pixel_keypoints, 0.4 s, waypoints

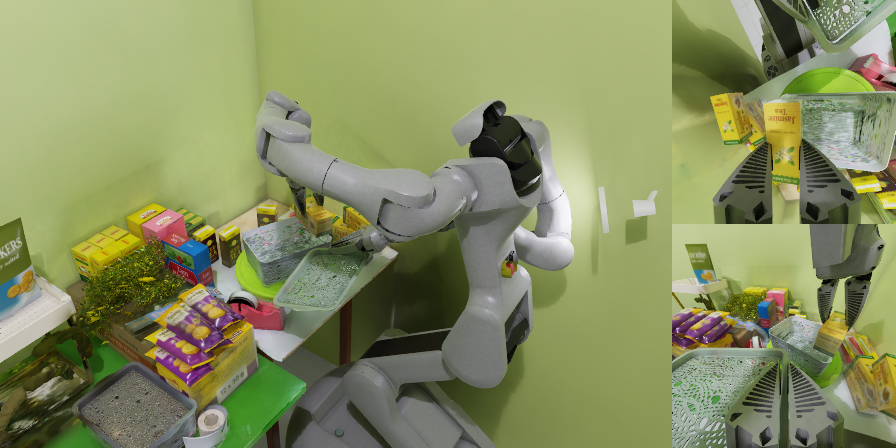R -2 65 1545, -76 30 57, 37 -53 76, 12. L -73 -46 1693, 10 67 74, -85 44 -28, 47. Camera 1163, 0 -83 -56

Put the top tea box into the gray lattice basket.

R534517500498539503501533497 L459438495457488496474476494
